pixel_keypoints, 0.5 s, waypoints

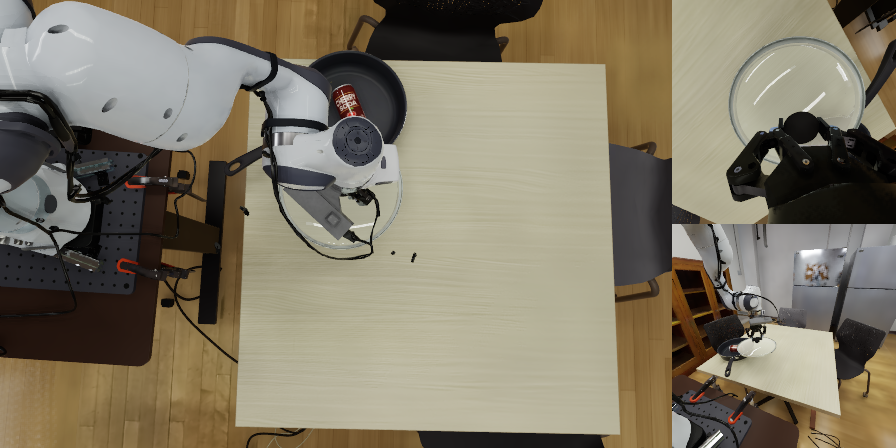R 12 -82 953, -5 9 99, -74 -67 2, 58. Camera 1103, 0 -10 -99

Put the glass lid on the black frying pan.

R516292504520335503507318504
